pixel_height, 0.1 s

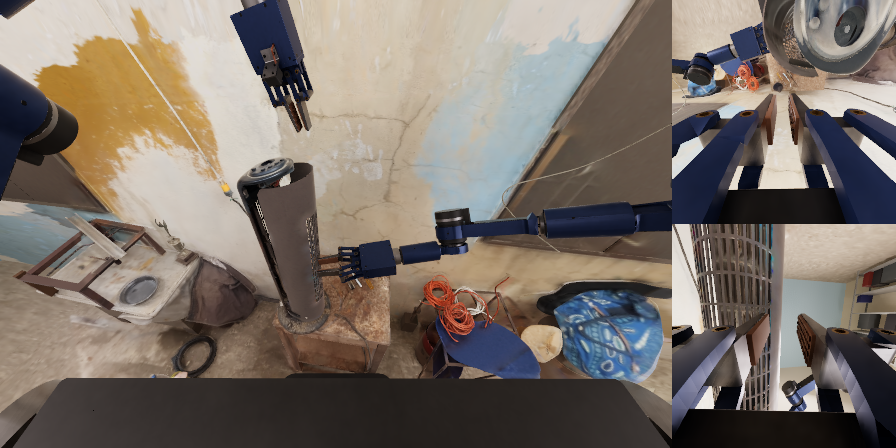R -34 502 345, -98 21 -2, 2 0 -100, 29. L -70 182 478, 26 96 4, -94 25 24, 12. Base. Camera 858, 0 71 71, 100 0 0

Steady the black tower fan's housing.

R324267356500500500501 L279099686505469474502 B500500499
